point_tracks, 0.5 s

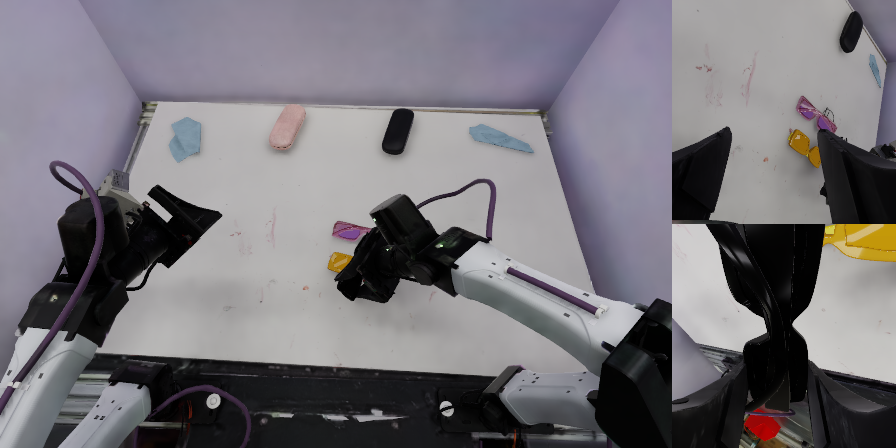R 29 110 711, -47 19 86, 71 67 24, 45. L -239 2 659, 23 -50 83, 69 -52 -51, 72. Camera 778, 0 -49 -87
0: (388.7, 277.1, 0.608)
1: (339.2, 270.9, 0.703)
2: (362.8, 292.2, 0.718)
10: (157.3, 265.1, 0.559)
11: (213.9, 210.9, 0.636)
12: (187.8, 238.0, 0.683)

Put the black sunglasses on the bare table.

0: (390.8, 281.8, 0.611)
1: (321.1, 270.7, 0.643)
2: (323.7, 277.4, 0.657)
10: (214.3, 260.0, 0.640)
11: (277.4, 218.5, 0.659)
12: (276.7, 249.9, 0.728)
